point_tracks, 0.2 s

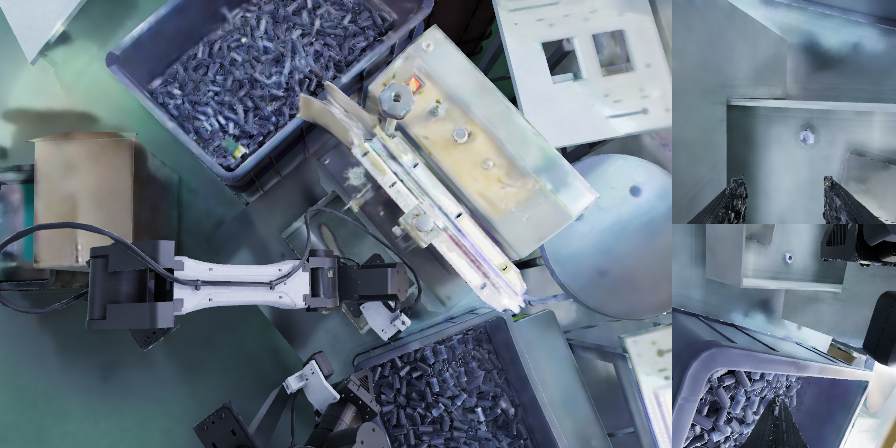R 51 255 754, 42 -39 82, 50 -65 -57, 0. L 93 119 842, 49 16 86, -69 67 27, 39. Camera 953, 0 -16 -99
0: (336.1, 430.1, 0.656)
1: (362.8, 378.2, 0.760)
2: (369.3, 372.8, 0.749)
10: (356.8, 284.8, 0.738)
11: (374.2, 296.9, 0.850)
12: (396.7, 277.3, 0.834)

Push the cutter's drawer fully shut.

0: (314.4, 397.3, 0.694)
1: (345.8, 351.3, 0.794)
2: (351.8, 346.4, 0.782)
10: (314.9, 259.9, 0.713)
11: (333.2, 278.8, 0.825)
12: (354.6, 255.2, 0.817)
